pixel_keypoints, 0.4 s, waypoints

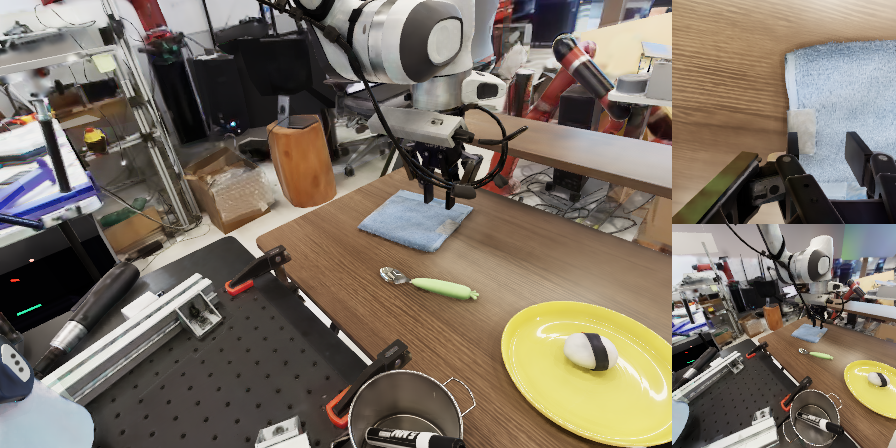R 180 -43 662, 14 83 54, -72 -29 63, 38. Camera 419, -15 -83 -54

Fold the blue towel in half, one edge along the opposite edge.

R607363502624468498591456503
